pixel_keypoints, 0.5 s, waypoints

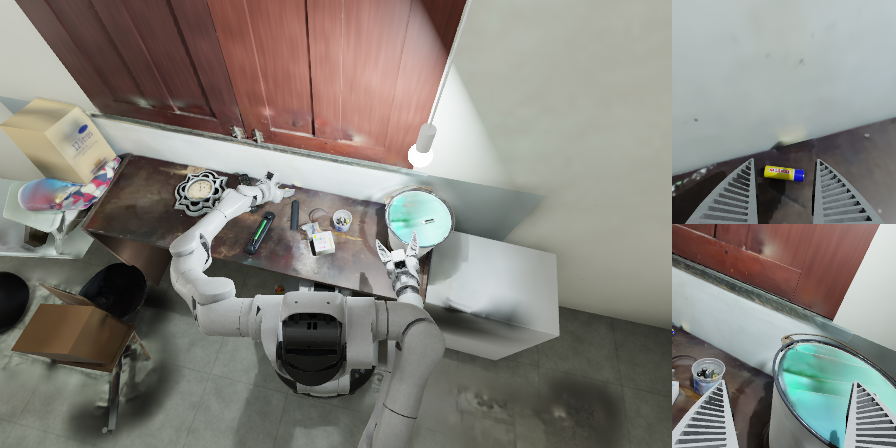R 210 52 1243, -1 -63 77, 95 -25 -19, 119. L -223 -161 1620, 34 -19 92, 87 44 -23, 57. Camera 1403, 1 -49 -87

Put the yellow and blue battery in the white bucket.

L441455525461456522445445524
